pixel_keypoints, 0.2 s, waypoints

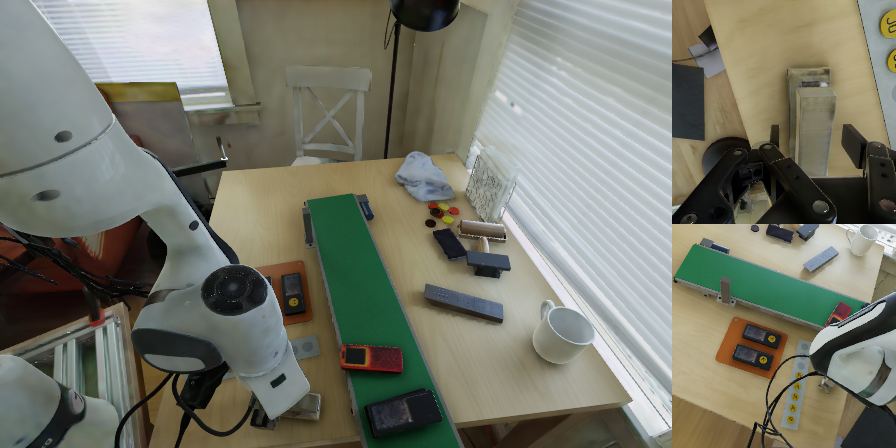R -106 321 601, 3 73 68, 11 -68 72, 60. Camera 679, -2 -74 -68

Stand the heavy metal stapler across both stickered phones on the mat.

R436721511441795512451732505
